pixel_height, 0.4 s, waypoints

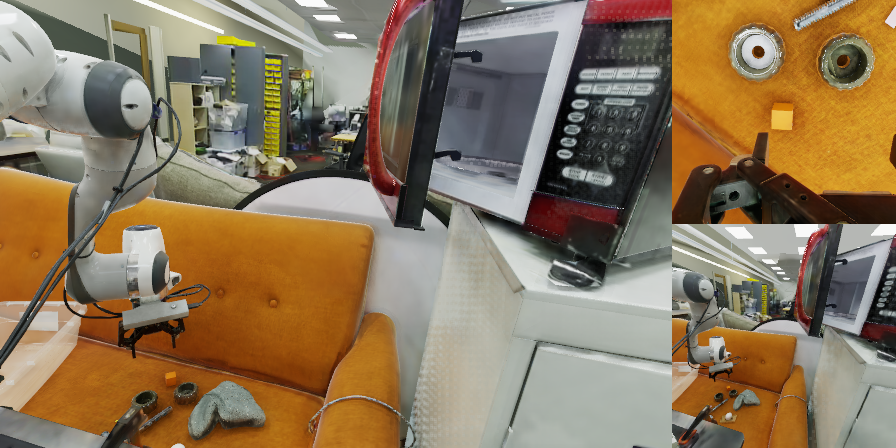R -422 661 759, -1 100 -1, -86 -1 -50, 87. Camera 794, 3 34 94, 100 -8 0

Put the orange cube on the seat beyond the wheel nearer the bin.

R154350140500500499500
